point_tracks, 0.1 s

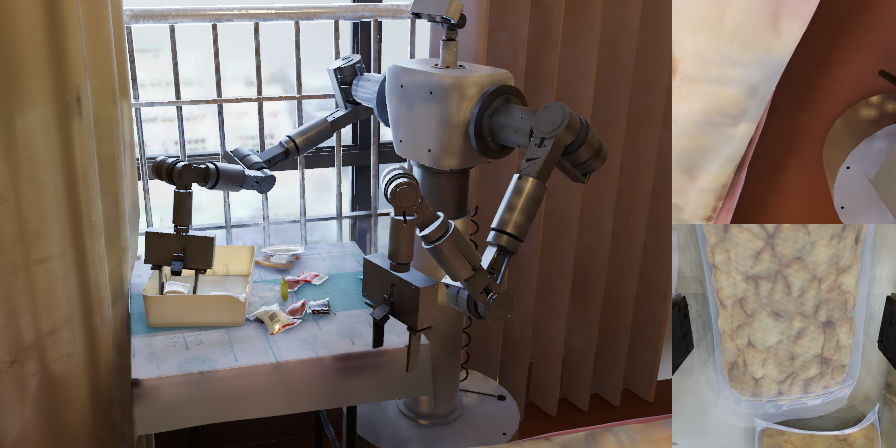R -392 187 1882, -9 97 21, -100 -9 -5, 74. L 112 244 1443, -3 94 34, -57 -30 77, 94. Camera 860, 0 -94 -34
0: (180.2, 252.7, 1.857)
1: (196.8, 301.0, 1.885)
2: (158.7, 298.0, 1.880)
10: (398.3, 295.2, 1.402)
11: (376.4, 340.1, 1.487)
12: (414.1, 365.6, 1.400)

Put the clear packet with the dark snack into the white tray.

0: (181.1, 248.1, 1.855)
1: (197.7, 296.5, 1.883)
2: (159.5, 293.4, 1.878)
10: (398.3, 295.3, 1.402)
11: (376.5, 340.1, 1.487)
12: (414.2, 365.7, 1.400)
